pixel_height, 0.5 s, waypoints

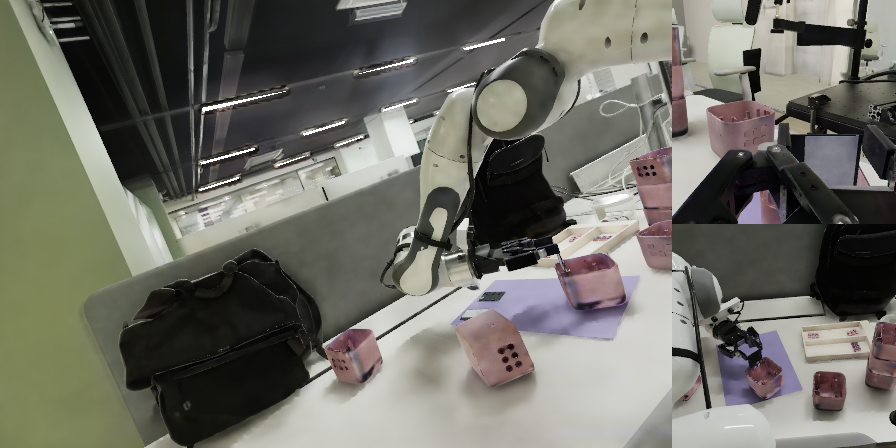R 396 259 707, 91 -1 -42, -42 -1 -91, 53. Camera 399, -3 7 100, 93 36 0

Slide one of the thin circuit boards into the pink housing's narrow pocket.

R549252124500500500460
